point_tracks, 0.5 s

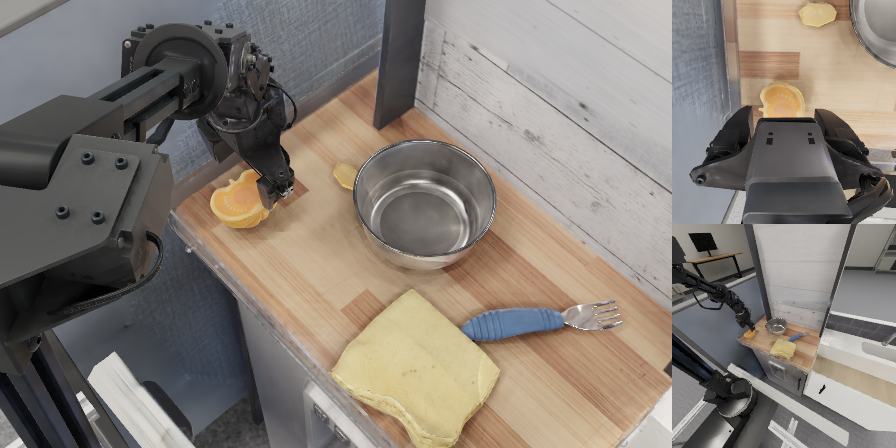R -72 -45 681, 2 43 90, 68 66 -32, 51. Camera 620, 0 -54 -84
0: (228.3, 83.2, 0.572)
1: (219.6, 141.7, 0.692)
2: (276.7, 197.4, 0.669)

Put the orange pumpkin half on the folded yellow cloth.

0: (227.9, 89.5, 0.579)
1: (219.1, 146.5, 0.699)
2: (275.5, 201.9, 0.676)
